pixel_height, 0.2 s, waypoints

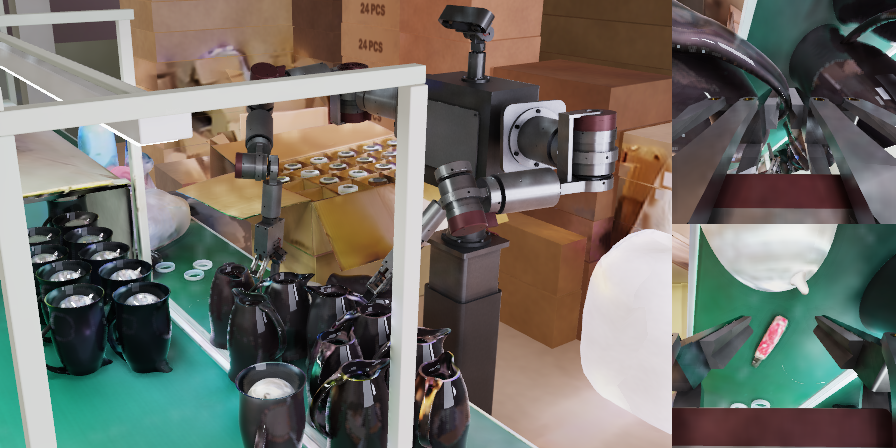R -190 882 1903, -9 99 5, -46 0 -89, 71. L 65 828 1697, -59 81 -4, -37 -31 -88, 10. Camera 936, 0 34 94, 100 0 0

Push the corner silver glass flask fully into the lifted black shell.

R267293044501499501499 L362306105500500500490
